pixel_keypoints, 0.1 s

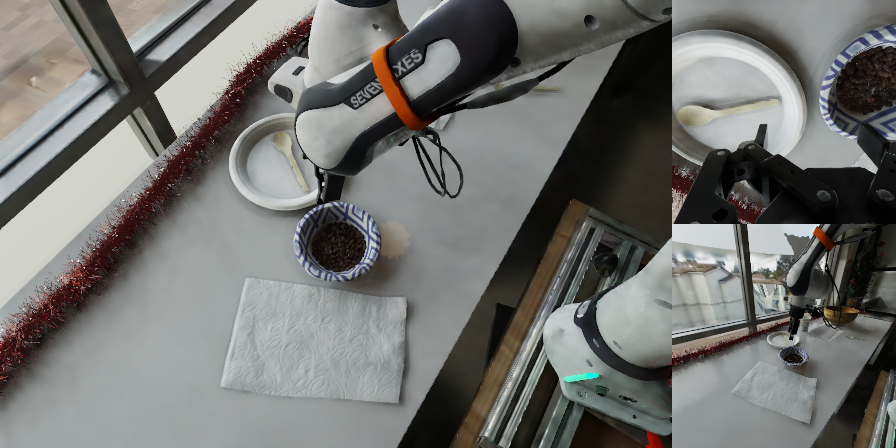R -35 -75 757, -18 49 85, 27 86 -44, 88. Camera 735, 0 -44 -90

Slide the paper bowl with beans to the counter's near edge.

R474406483464431489479511489
